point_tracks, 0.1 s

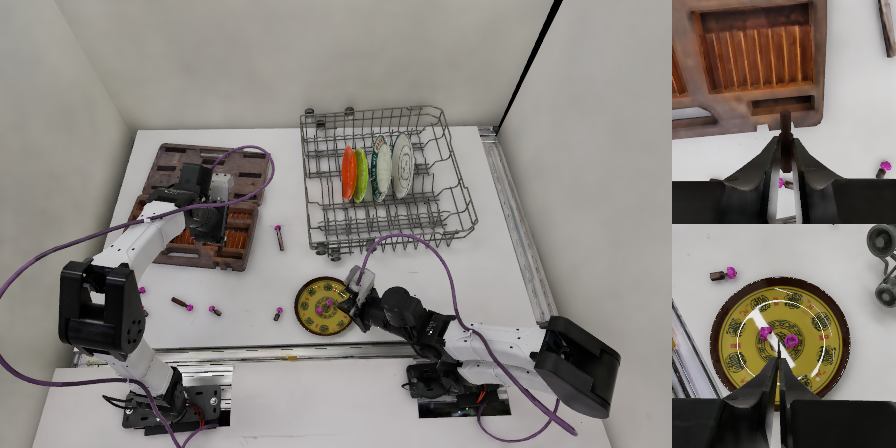R 14 187 952, -80 -22 56, 52 -72 46, 2. L -279 38 1000, 12 16 98, 99 8 -13, 11. Camera 984, 2 -53 -85
0: (387.2, 323.5, 0.885)
1: (339.5, 309.0, 0.947)
2: (344.5, 301.2, 0.957)
10: (199.0, 232.8, 0.882)
11: (226.9, 240.4, 0.998)
12: (214.7, 239.3, 1.002)

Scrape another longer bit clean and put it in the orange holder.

0: (389.7, 326.8, 0.891)
1: (342.7, 313.1, 0.955)
2: (347.0, 306.0, 0.965)
10: (180.8, 218.0, 0.912)
11: (203.0, 225.0, 1.031)
12: (195.1, 224.2, 1.031)
